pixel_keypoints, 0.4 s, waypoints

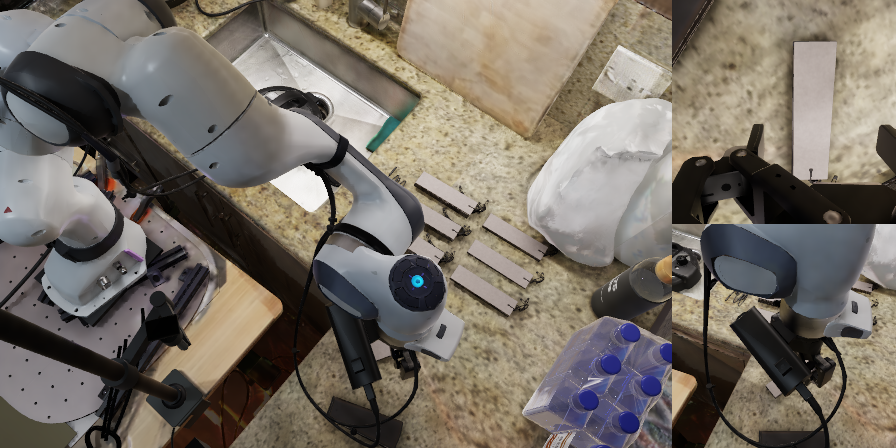R 97 207 950, 0 41 91, -31 -87 39, 79. Camera 1157, 0 -41 -91

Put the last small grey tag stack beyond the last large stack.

R561660547564721543545644541
